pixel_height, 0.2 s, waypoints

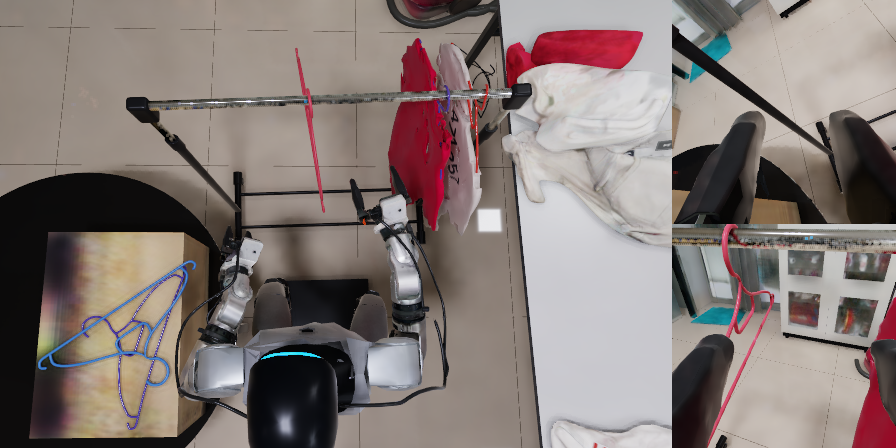R 107 955 270, -32 9 94, 95 2 32, 77. L -199 1137 184, -11 48 87, 86 49 -16, 33. Camera 1863, 3 98 18, 100 -3 0

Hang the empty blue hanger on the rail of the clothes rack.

R374179908500499500500 L222247730506494544502
